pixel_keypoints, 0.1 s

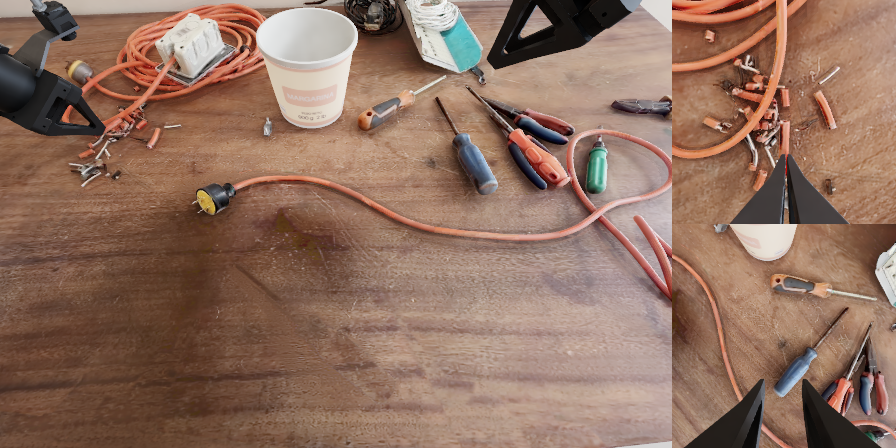R 163 -166 282, -32 20 92, 66 -65 37, 29. L -336 -135 415, 19 15 97, 88 42 -24, 1. Base. Camera 340, 0 -50 -87

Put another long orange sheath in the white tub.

R849084500659257497684221503 L145271492265357495256352493 B500500500
